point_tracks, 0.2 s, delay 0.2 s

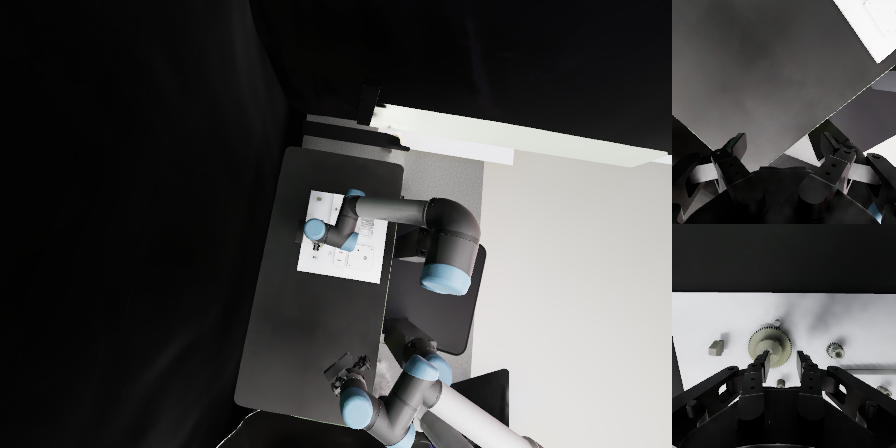R -76 59 1241, 0 15 99, 15 -98 14, 32. L 49 491 939, 0 17 99, 78 -62 10, 85. Camera 1293, 0 -15 -99
0: (317.3, 234.1, 1.123)
1: (318.3, 242.8, 1.237)
2: (320.1, 231.4, 1.245)
10: (352.1, 381.9, 0.821)
11: (362.1, 357.7, 0.945)
12: (338.2, 378.3, 0.934)

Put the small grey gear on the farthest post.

0: (320.4, 216.7, 1.129)
1: (321.0, 226.9, 1.244)
2: (322.8, 215.7, 1.251)
10: (352.1, 381.9, 0.821)
11: (362.1, 357.7, 0.945)
12: (338.3, 378.3, 0.934)
